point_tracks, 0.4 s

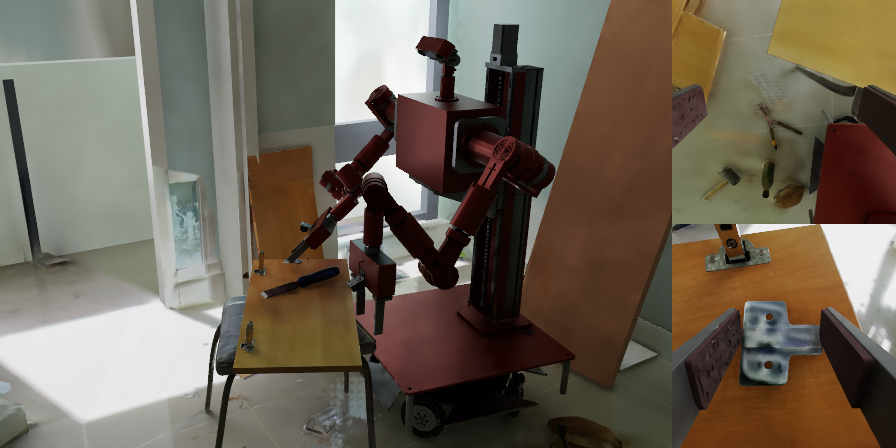R -130 96 2064, -68 64 35, 15 -35 93, 47. L 76 219 1543, -3 94 34, -36 -32 88, 94. Camera 863, 0 -94 -34
0: (320.1, 230.1, 2.021)
1: (291.7, 259.3, 2.033)
2: (296.3, 250.8, 2.095)
10: (371.3, 271.3, 1.503)
11: (359.5, 308.4, 1.593)
12: (379.3, 330.4, 1.493)

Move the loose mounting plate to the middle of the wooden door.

0: (319.3, 219.5, 2.008)
1: (291.1, 247.4, 2.028)
2: (294.6, 241.6, 2.073)
10: (371.8, 271.5, 1.505)
11: (360.0, 308.4, 1.595)
12: (379.8, 330.5, 1.495)
